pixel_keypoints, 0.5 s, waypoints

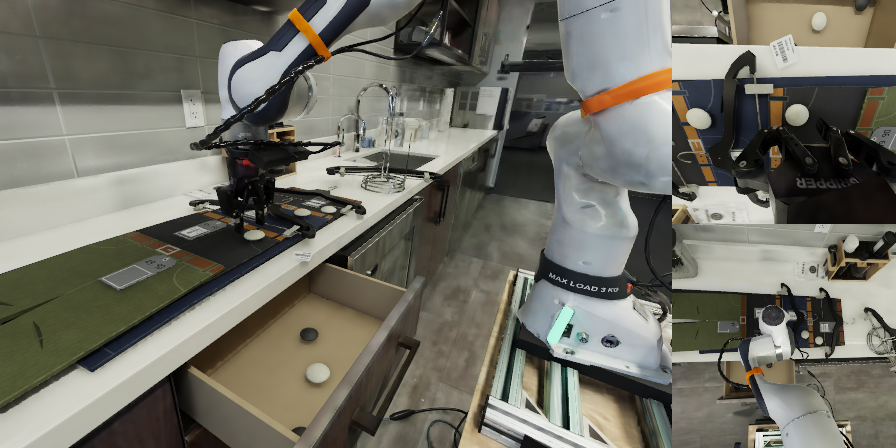R -185 2 700, -5 93 37, -52 29 -81, 57. Camera 523, 3 -93 -37

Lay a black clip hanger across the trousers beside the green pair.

R417386489434464494406478487
